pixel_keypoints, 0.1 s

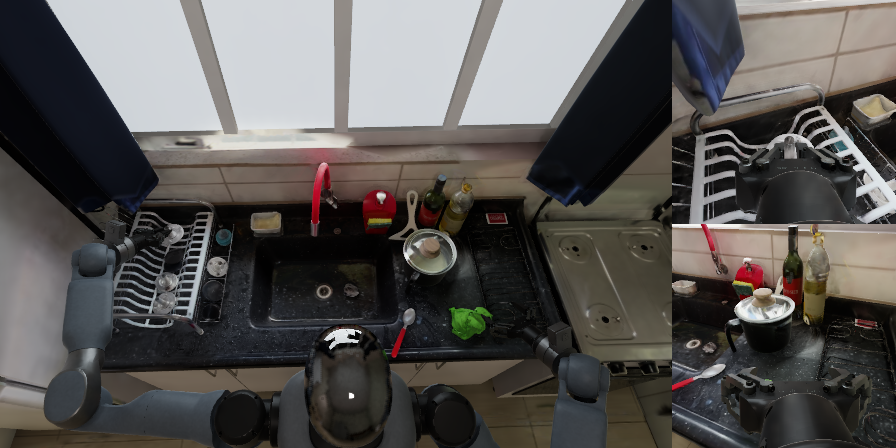R 474 249 1117, -31 -32 90, 93 -31 20, 103. L -566 21 1266, 24 -26 94, 95 27 -17, 18. Camera 1232, 0 -54 -84

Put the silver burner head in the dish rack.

L311523529338510529332508526
